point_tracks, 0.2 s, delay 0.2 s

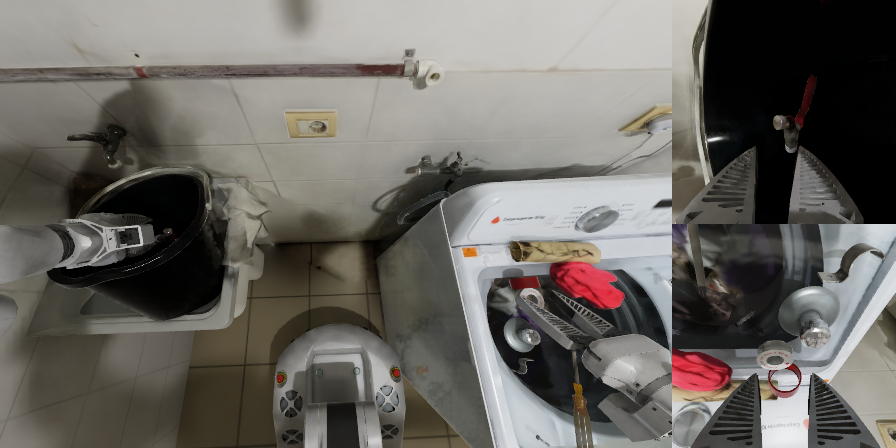R 430 161 485, -13 -40 91, -99 9 -10, 66. L -485 22 595, -20 -5 98, 11 99 7, 51. Camera 560, 1 -36 -93
0: (610.5, 352.7, 0.376)
1: (559.5, 298.3, 0.489)
2: (522.6, 303.5, 0.480)
10: (112.2, 237.7, 0.477)
11: (149.6, 246.3, 0.598)
12: (144.9, 218.9, 0.592)

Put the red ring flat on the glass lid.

0: (587.3, 332.3, 0.406)
1: (544.9, 284.9, 0.519)
2: (509.1, 289.7, 0.509)
10: (112.3, 237.3, 0.477)
11: (149.9, 246.7, 0.597)
12: (144.8, 217.5, 0.591)
